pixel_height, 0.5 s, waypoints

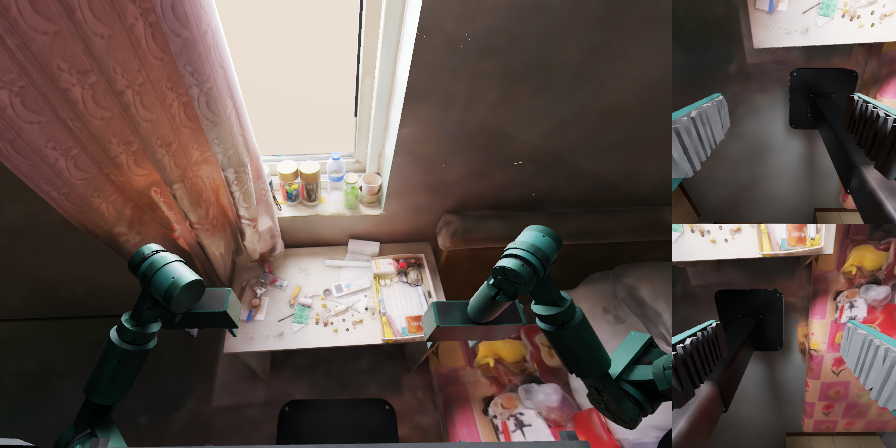R 238 691 190, 0 100 -1, 100 0 2, 80. L -265 692 214, -1 100 -1, 100 1 2, 80. Base. Head 0 54. Camera 1134, 0 81 58, 100 1 0

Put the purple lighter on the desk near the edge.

R451341443500500500500 L214330443500500500500 B524500500
